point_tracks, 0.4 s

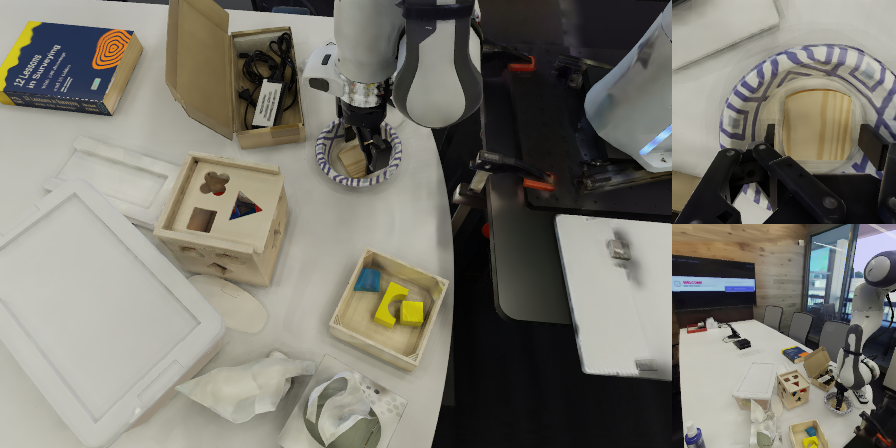R 44 -124 796, 1 44 90, 45 80 -40, 75. Camera 679, -1 -45 -90
0: (363.5, 108.8, 0.689)
1: (348.4, 135.1, 0.815)
2: (373.7, 174.2, 0.777)

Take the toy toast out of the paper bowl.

0: (362.3, 114.4, 0.697)
1: (348.0, 139.1, 0.824)
2: (372.2, 178.5, 0.786)
